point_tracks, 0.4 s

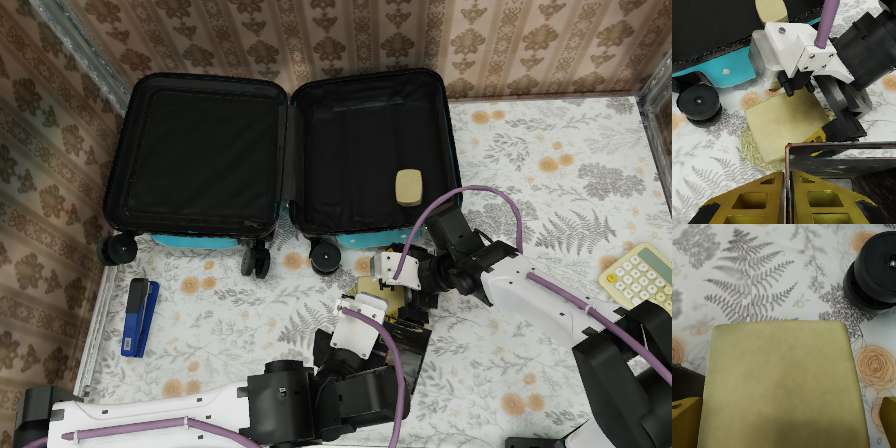R 93 119 847, -65 33 68, -2 -91 42, 86. L 43 149 698, 33 -39 86, 93 28 -23, 2. Camera 898, -10 -42 -90
0: (442.2, 273.8, 0.765)
1: (389.9, 320.7, 0.825)
2: (386.2, 262.9, 0.870)
10: (338.6, 380.6, 0.595)
11: (372.6, 328.2, 0.695)
12: (358.4, 323.3, 0.700)

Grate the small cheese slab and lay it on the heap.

0: (455.5, 256.9, 0.689)
1: (390.7, 294.9, 0.765)
2: (410.5, 238.5, 0.810)
10: (339.2, 383.5, 0.598)
11: (371.4, 332.6, 0.701)
12: (358.7, 327.8, 0.705)
